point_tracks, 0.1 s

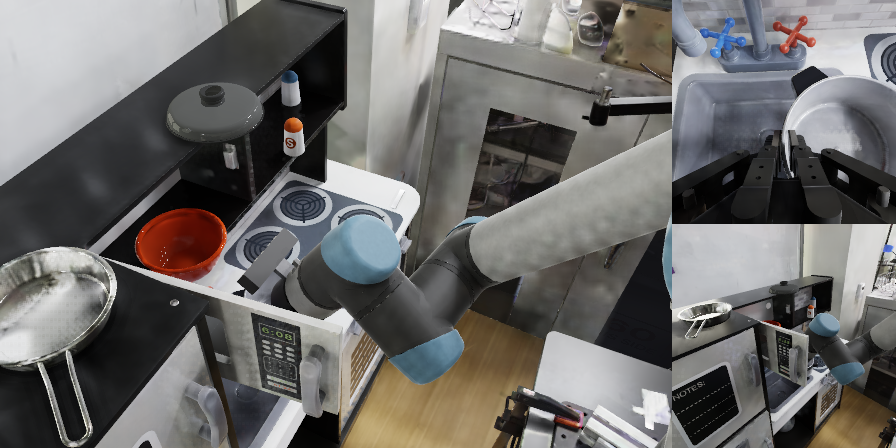R -101 151 836, -46 44 77, 47 -61 63, 7. Camera 772, 0 -72 -70
0: (300.3, 300.5, 0.744)
1: (260.6, 335.4, 0.828)
2: (270.9, 321.8, 0.845)

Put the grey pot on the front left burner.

0: (317.7, 252.8, 0.812)
1: (288.9, 278.3, 0.913)
2: (299.0, 272.0, 0.922)
